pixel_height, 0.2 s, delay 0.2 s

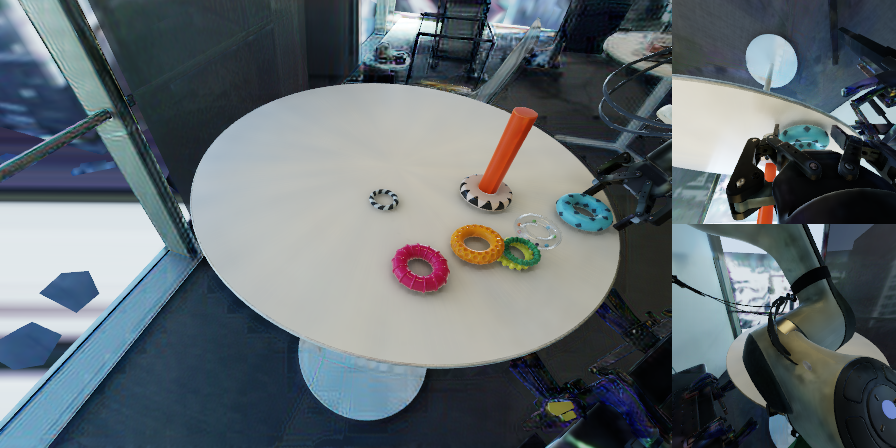R 539 448 469, -53 85 -6, 12 0 -99, 88. Camera 457, 1 72 69, 100 -2 0

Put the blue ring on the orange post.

R593213010500500500500
